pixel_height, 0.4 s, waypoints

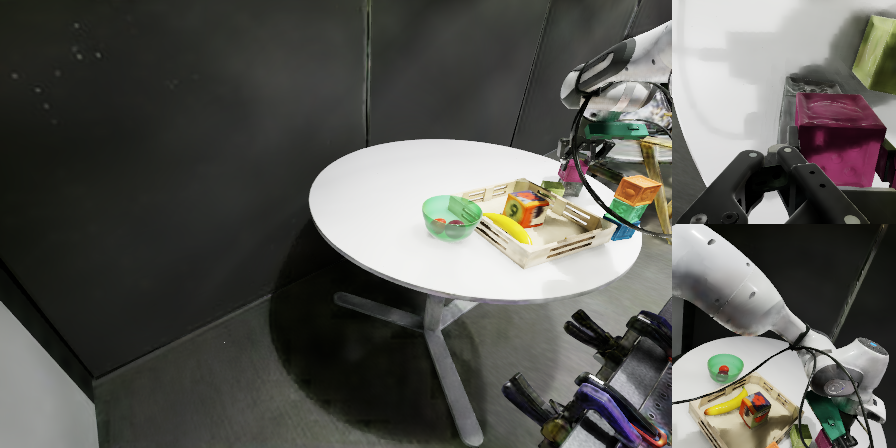R 724 450 933, 3 99 14, -98 0 19, 54. Camera 542, -2 56 83, 100 4 0

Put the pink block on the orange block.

R573168091502501501476
